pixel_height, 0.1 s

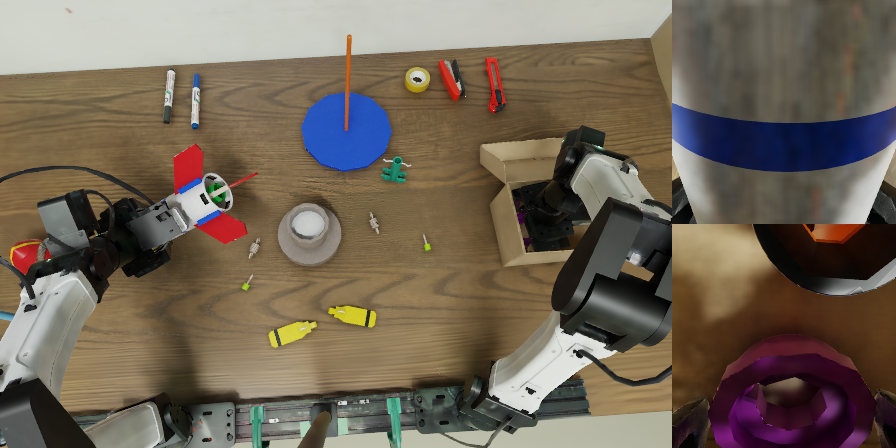R 366 806 282, -1 100 -1, 18 -1 -98, 76. L -329 740 262, 15 80 59, 47 46 -75, 69. Camera 835, 0 94 34, 100 0 0

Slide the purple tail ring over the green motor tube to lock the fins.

R527228033502500500499 L155227095500500500459
